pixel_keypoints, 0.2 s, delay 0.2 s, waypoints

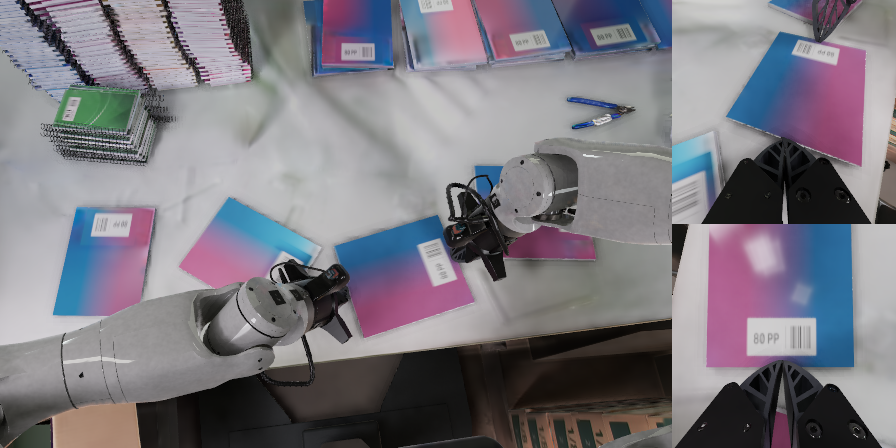R 211 52 842, -26 42 87, -29 -89 35, 0. L 12 114 819, 45 -4 89, 61 74 -28, 0. Camera 815, 0 -36 -93

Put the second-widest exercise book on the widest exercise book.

R656505492621559492616539494 L475617493515605494508591494
